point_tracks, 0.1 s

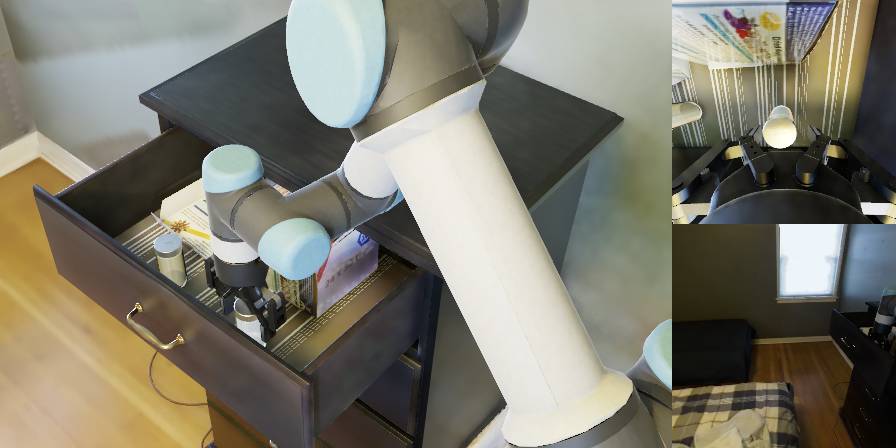R -130 143 1240, 0 74 67, 76 43 -48, 74. Camera 818, 0 -74 -67
0: (241.9, 262.9, 1.159)
1: (226.1, 305.2, 1.262)
2: (270.9, 336.2, 1.217)

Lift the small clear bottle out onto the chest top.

0: (240.4, 253.3, 1.148)
1: (221.9, 295.0, 1.254)
2: (272.5, 329.7, 1.203)
